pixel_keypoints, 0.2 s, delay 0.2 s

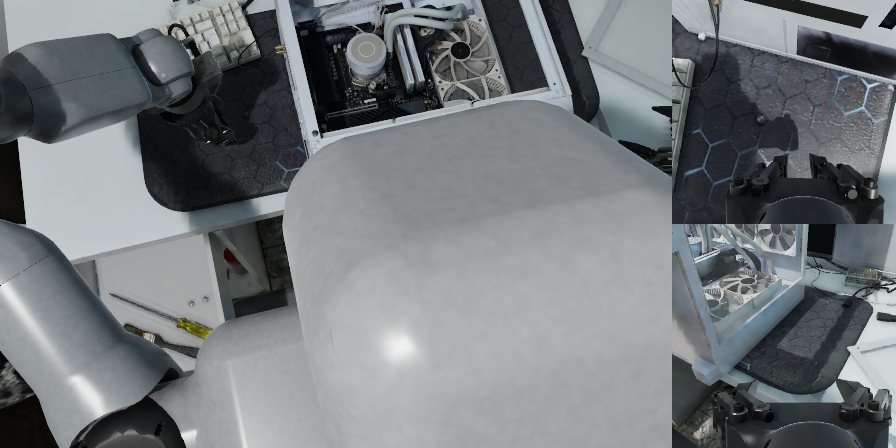R 518 -169 1000, -55 -42 72, 73 -67 16, 89. L -195 -162 1077, 20 15 97, 48 85 -23, 26. Camera 1056, 0 -25 -97

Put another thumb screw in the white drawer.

L377293519408337520397312516
